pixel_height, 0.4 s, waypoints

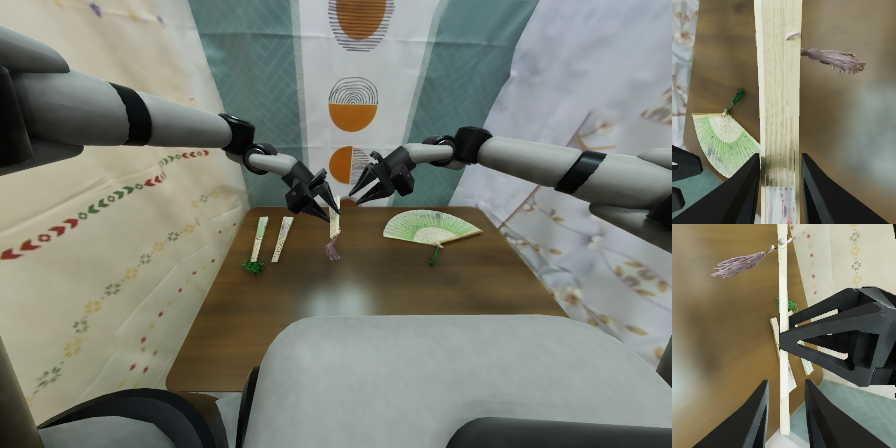R 47 265 346, -76 61 -22, -65 -72 26, 24. L -9 298 322, 64 72 -25, -76 60 -22, 27. Base. Camera 533, 0 72 70, 100 0 0

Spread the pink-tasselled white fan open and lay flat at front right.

R341200219500499501501 L332214235500500500473 B500500500
